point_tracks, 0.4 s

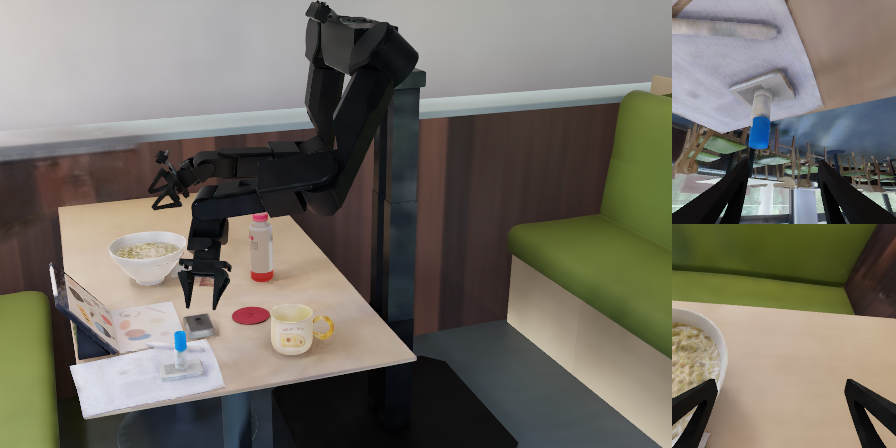R -509 -73 2244, -84 55 1, -30 -47 83, 99. L -287 170 1706, -7 97 -22, 99 5 -10, 54. Base. Camera 879, 0 -94 -34
0: (190.0, 174.4, 2.243)
1: (156.7, 207.7, 2.195)
2: (152.0, 188.7, 2.294)
10: (207.5, 248.5, 1.732)
11: (218.3, 304.8, 1.702)
12: (184.5, 302.6, 1.709)
base: (0.000, 0.000, 0.000)

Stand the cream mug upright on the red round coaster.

10: (229.5, 241.4, 1.717)
11: (243.9, 297.7, 1.722)
12: (211.2, 296.2, 1.725)
